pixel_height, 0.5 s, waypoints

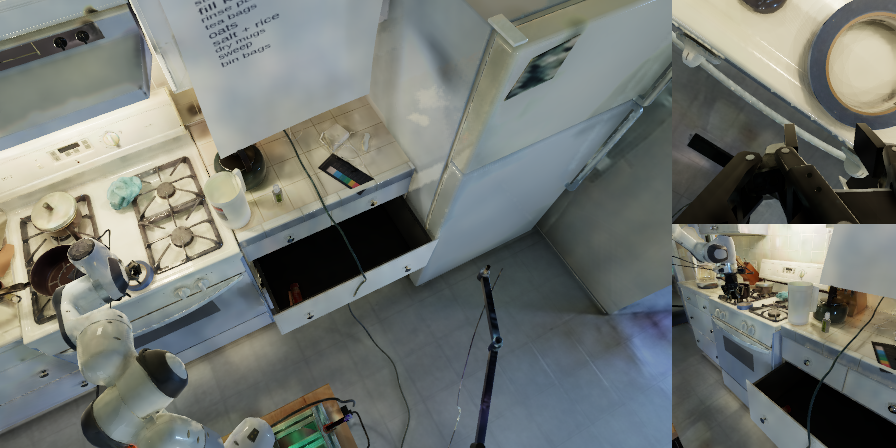R -683 1370 470, -4 100 3, 47 -1 88, 47. Camera 1436, 0 89 46, 100 0 0

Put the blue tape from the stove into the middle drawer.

R123284057499501500501
